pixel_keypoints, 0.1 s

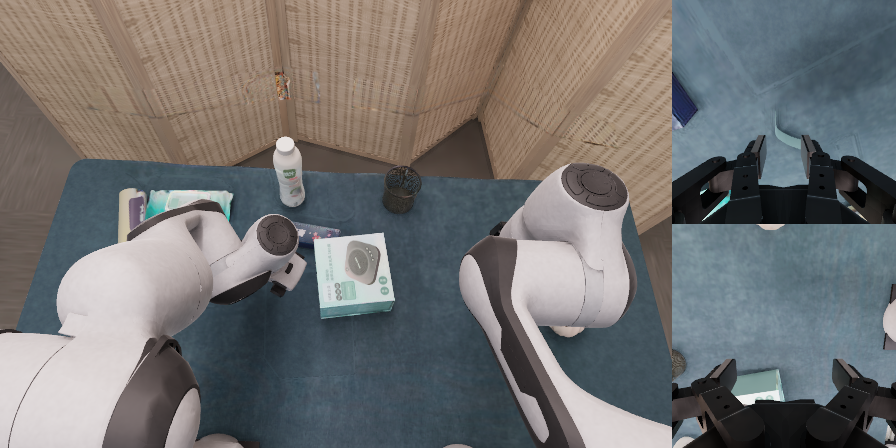R 272 98 784, -2 43 90, -5 90 -43, 85. L -196 103 1019, -32 26 91, -44 81 -38, 32. Camera 1047, 2 -43 -90

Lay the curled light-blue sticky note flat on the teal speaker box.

L422553500408584499420551502
